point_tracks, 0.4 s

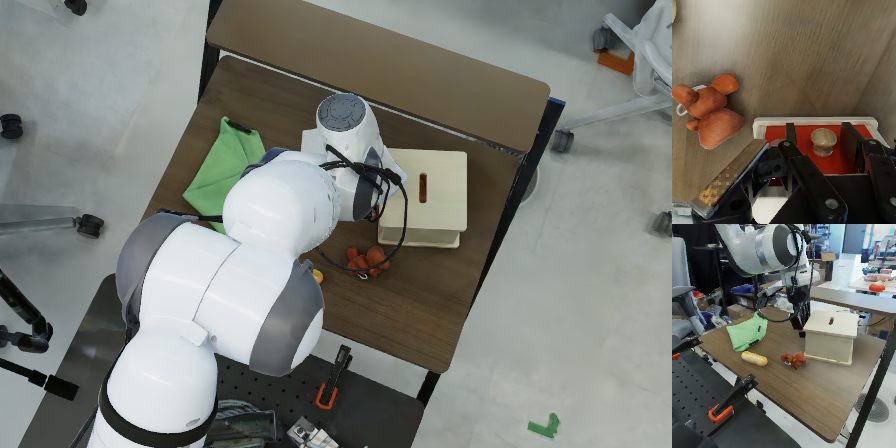R 66 -46 1435, 16 33 93, 6 -94 33, 46. Camera 1412, 0 -31 -95
0: (363.6, 172.7, 1.324)
1: (371.4, 215.9, 1.424)
2: (373.0, 181.9, 1.446)

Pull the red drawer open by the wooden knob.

0: (364.0, 172.3, 1.328)
1: (372.1, 213.8, 1.431)
2: (373.4, 179.7, 1.451)
